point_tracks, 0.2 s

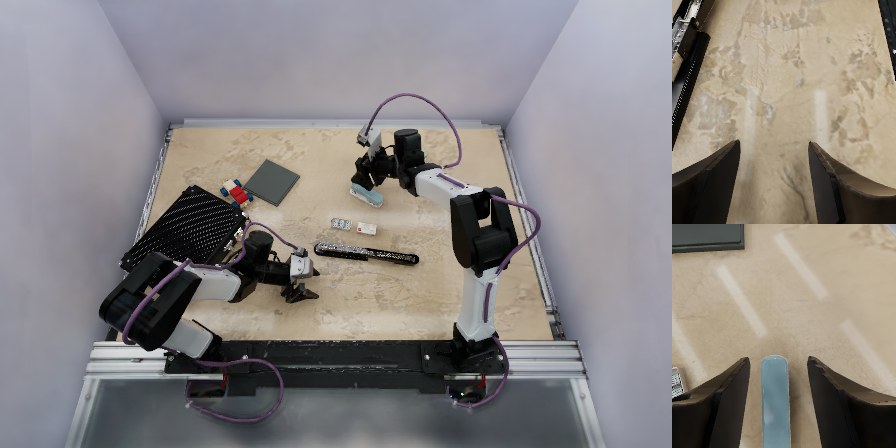R 66 -147 1051, -75 -19 64, 54 -74 41, 46. L -54 154 956, 92 18 35, 1 87 -49, 57. Camera 957, 0 -47 -88
0: (394.9, 177.0, 0.974)
1: (353.1, 180.2, 1.037)
2: (365.0, 164.5, 1.064)
10: (269.5, 277.6, 0.914)
11: (314.8, 298.1, 0.937)
12: (315.2, 269.8, 0.974)

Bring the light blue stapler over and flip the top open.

0: (394.7, 181.6, 0.988)
1: (353.3, 185.3, 1.050)
2: (364.8, 169.4, 1.077)
10: (269.5, 277.6, 0.914)
11: (314.8, 297.9, 0.937)
12: (315.2, 269.9, 0.974)
